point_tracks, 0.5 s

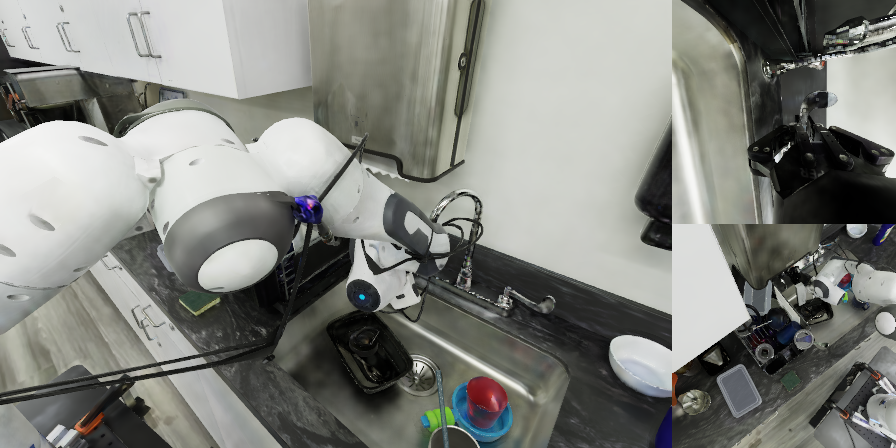R 212 73 905, 47 -17 87, 25 -91 -32, 15. Camera 742, -3 -86 -51
0: (400.2, 262.5, 0.801)
1: (411.5, 256.3, 0.910)
2: (415.6, 245.0, 0.899)

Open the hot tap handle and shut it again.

0: (398.4, 260.2, 0.804)
1: (412.5, 253.2, 0.909)
2: (414.9, 246.6, 0.903)
